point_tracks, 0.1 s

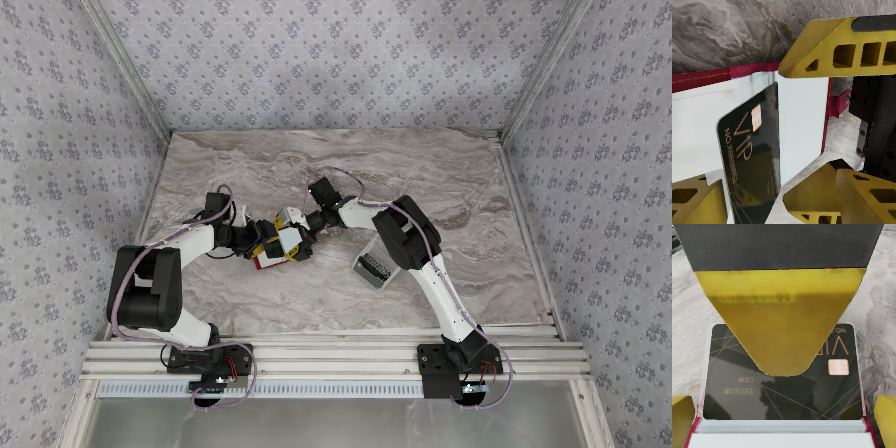R -151 49 1040, -86 49 12, -38 -80 47, 92. L -181 49 1015, 63 13 77, 68 -58 -46, 50. Camera 955, 0 -50 -87
0: (319.0, 220.5, 1.025)
1: (288.8, 258.1, 1.013)
2: (276.3, 225.4, 1.066)
10: (233.1, 237.2, 0.923)
11: (277.7, 234.6, 0.999)
12: (262.5, 248.8, 1.031)

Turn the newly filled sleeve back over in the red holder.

0: (318.9, 220.6, 1.026)
1: (288.6, 258.2, 1.013)
2: (276.1, 225.4, 1.067)
10: (233.1, 237.9, 0.922)
11: (277.7, 235.6, 0.998)
12: (262.4, 249.9, 1.030)
